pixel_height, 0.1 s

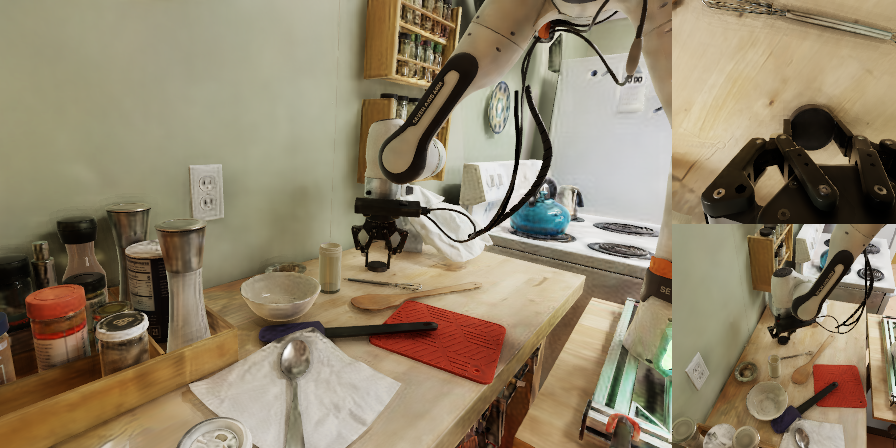R 116 302 846, 0 100 0, -99 0 14, 50. Camera 317, 1 23 97, 100 -4 0

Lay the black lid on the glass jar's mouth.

R378263018499500499460
